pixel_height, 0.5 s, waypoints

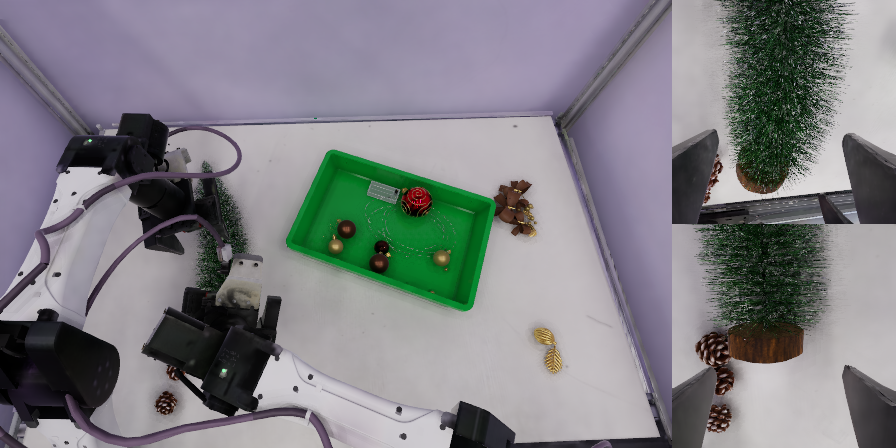R -179 650 106, -23 80 55, 96 29 -3, 87. L -246 645 265, 18 98 10, 95 -20 25, 87. Camera 758, 0 91 41, 100 0 0

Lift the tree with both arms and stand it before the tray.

R224330104505503498501 L201238113500500500500
